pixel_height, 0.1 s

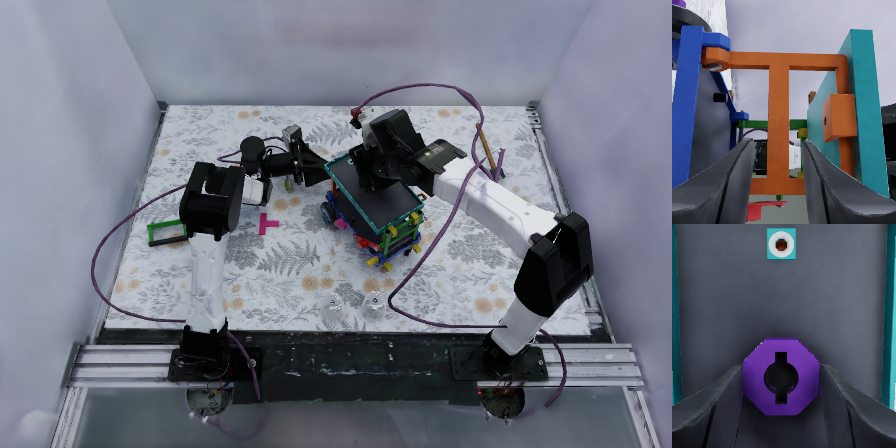R 68 742 553, -38 71 60, 84 0 54, 42. L -24 821 638, 99 -3 16, -3 -100 5, 26. Camera 937, -1 86 50, 100 1 0

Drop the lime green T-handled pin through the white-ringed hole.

R370177195500500500458 L329169116500500500502
